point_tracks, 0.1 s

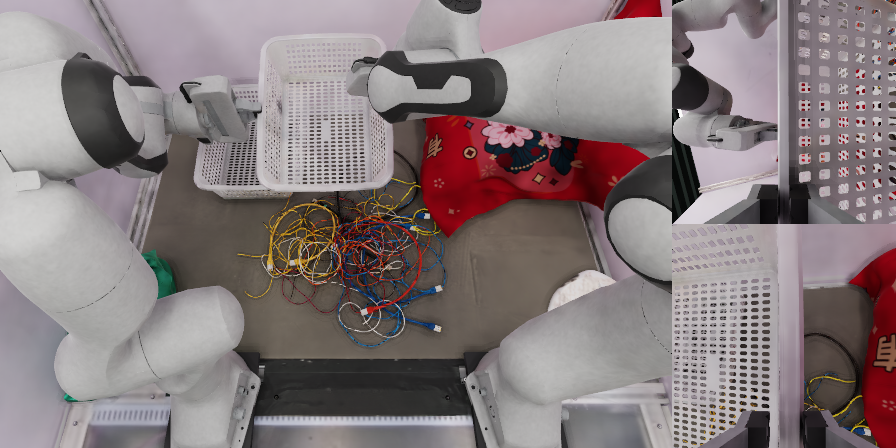R 106 -244 866, -23 26 94, 97 4 23, 18. L -160 -230 877, 100 -3 -2, 2 27 96, 6. Camera 961, -3 -49 -87
0: (412.5, 66.4, 0.753)
1: (379.9, 101.5, 0.862)
2: (397.9, 103.4, 0.870)
10: (198.4, 112.6, 0.880)
11: (258.4, 114.1, 0.890)
12: (255.9, 107.3, 0.865)

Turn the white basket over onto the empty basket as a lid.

0: (412.6, 66.5, 0.753)
1: (379.1, 101.6, 0.861)
2: (398.9, 103.7, 0.870)
10: (198.4, 112.5, 0.879)
11: (258.1, 113.1, 0.886)
12: (256.1, 107.9, 0.867)
